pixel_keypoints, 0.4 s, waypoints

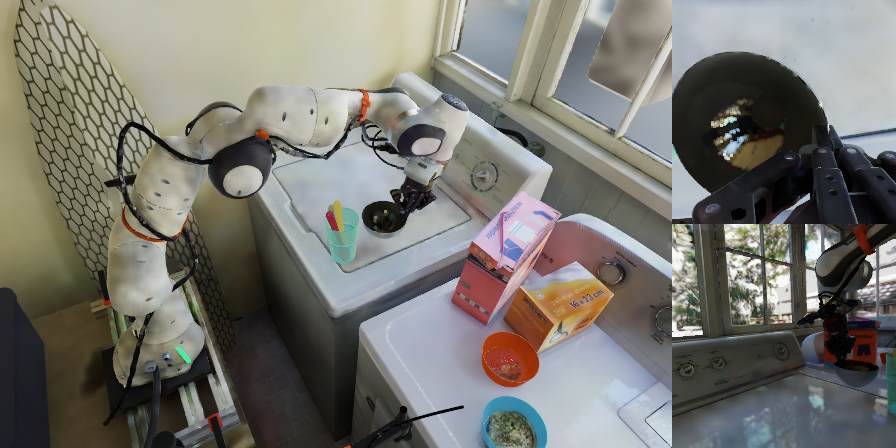R 184 -23 1179, -22 70 68, 95 0 31, 3. Camera 899, 0 -72 -70

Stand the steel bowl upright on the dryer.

R601476427584532427587529428
